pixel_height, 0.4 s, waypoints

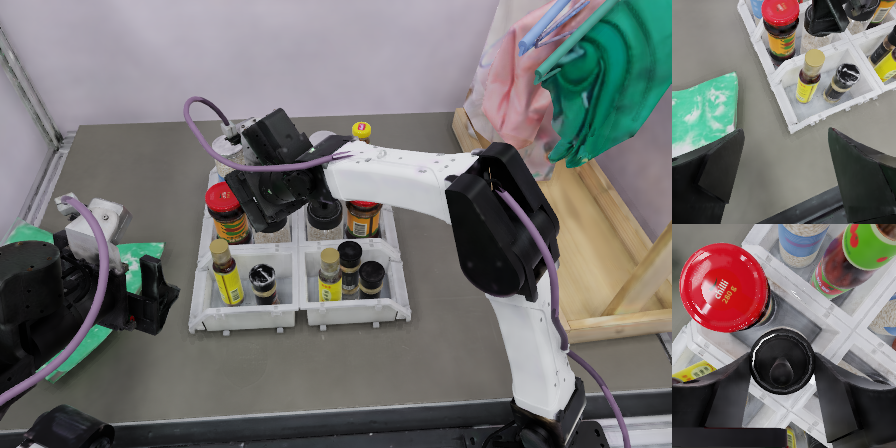R -115 648 577, -45 72 52, 76 0 65, 61. L -253 563 377, 29 41 86, 95 0 -32, 82. Camera 765, 0 76 65, 100 0 0

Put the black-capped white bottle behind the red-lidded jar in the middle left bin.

R267212111502500501459 L144280202500500499501
